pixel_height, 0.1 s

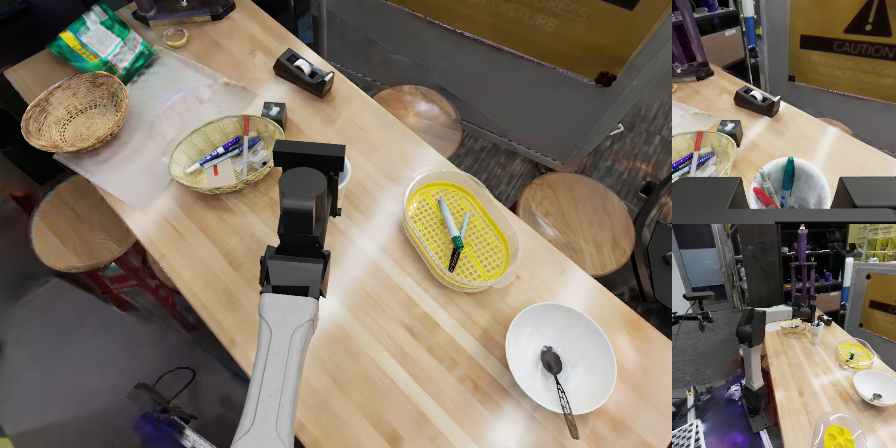R -26 617 377, 10 32 94, 99 0 -10, 20. Camera 786, 0 90 43, 100 0 0

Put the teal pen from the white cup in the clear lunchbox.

R322180159501501500499
